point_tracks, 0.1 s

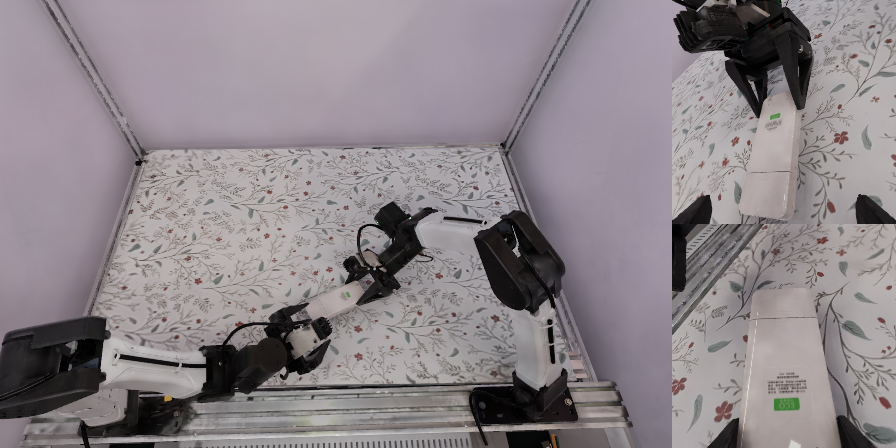R 47 157 899, -71 67 21, -43 -66 62, 54. L -45 212 805, 63 -31 71, 52 85 -9, 83. Camera 889, 1 -55 -83
0: (394.4, 258.1, 0.874)
1: (363.6, 303.8, 0.876)
2: (348.9, 279.5, 0.922)
10: (271.2, 356.9, 0.720)
11: (327.0, 346.8, 0.801)
12: (301.7, 303.6, 0.810)

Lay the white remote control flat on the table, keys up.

0: (402.5, 244.7, 0.855)
1: (356.1, 272.9, 0.863)
2: (354.0, 263.6, 0.891)
10: (276.5, 351.3, 0.720)
11: (327.1, 329.2, 0.811)
12: (307.7, 289.7, 0.774)
